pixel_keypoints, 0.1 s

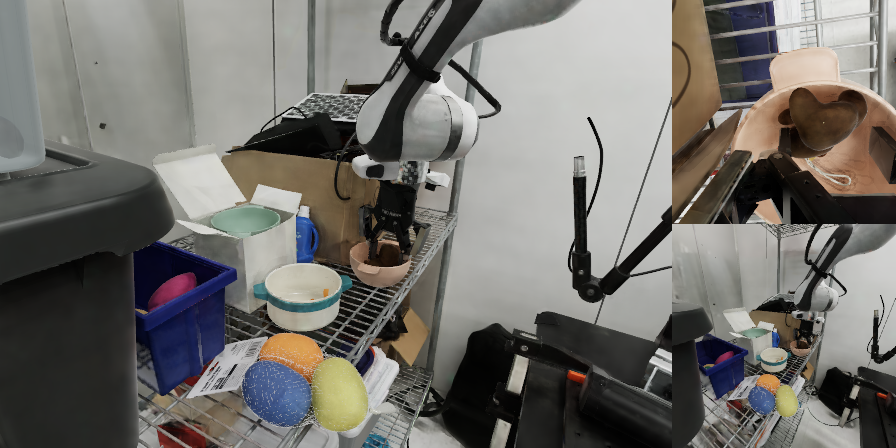R 99 71 754, -10 92 38, 81 30 -50, 60. Camera 372, 3 -93 -36

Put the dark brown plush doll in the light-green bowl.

R557478514531550514562571520
